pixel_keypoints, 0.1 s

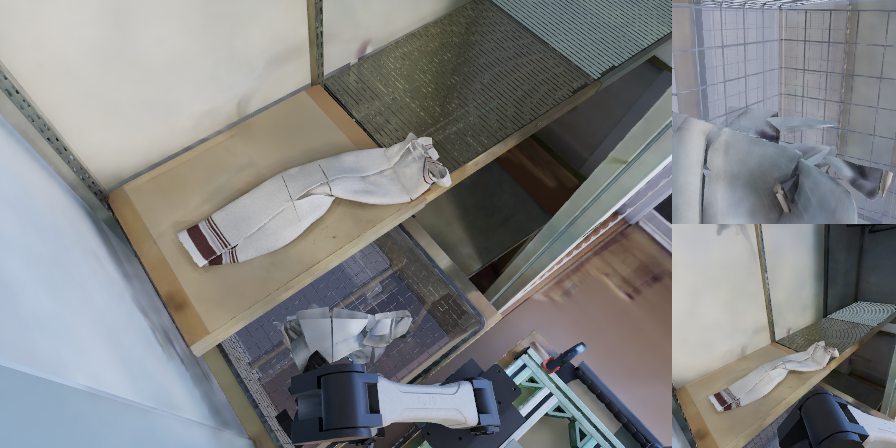R -38 302 1045, -50 -33 80, -34 -78 -53, 36. Camera 920, 0 -46 -89

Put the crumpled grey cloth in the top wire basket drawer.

R513748497496730507480693506
